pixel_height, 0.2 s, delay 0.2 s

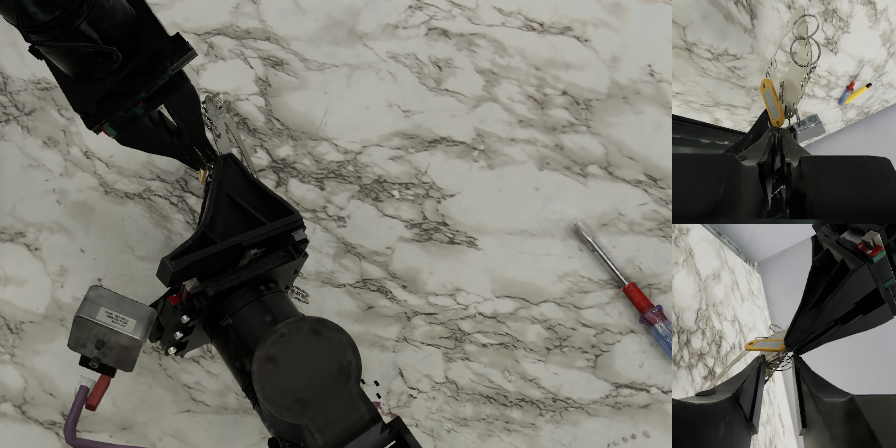R -81 572 265, -56 1 83, 33 -92 23, 24. L -97 552 290, 33 94 1, 79 -28 55, 2. Camera 755, 0 92 38, 100 0 0

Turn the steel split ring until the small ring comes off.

R214189181496500504499 L195142204501501499498
